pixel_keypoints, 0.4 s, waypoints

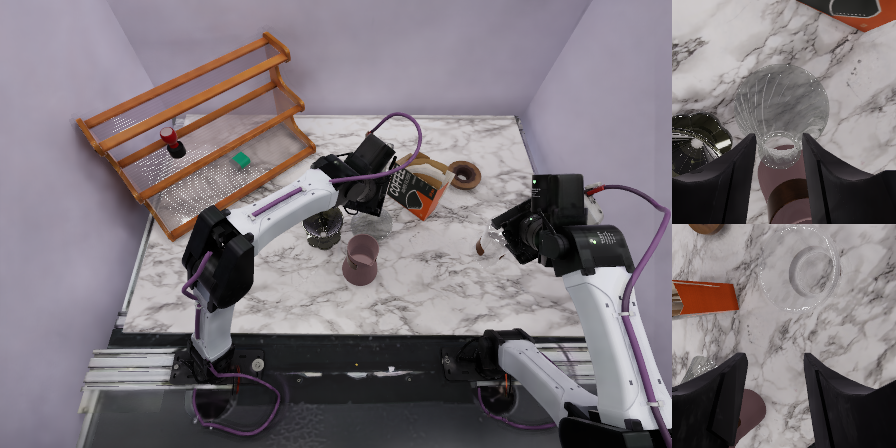R 351 18 725, 25 -13 96, 54 84 -3, 49. L 80 -42 849, 33 0 94, 91 26 -32, 38. Camera 852, 0 -49 -87

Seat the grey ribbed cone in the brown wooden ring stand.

R696519459652495470663539475 L510467441541451434533453426
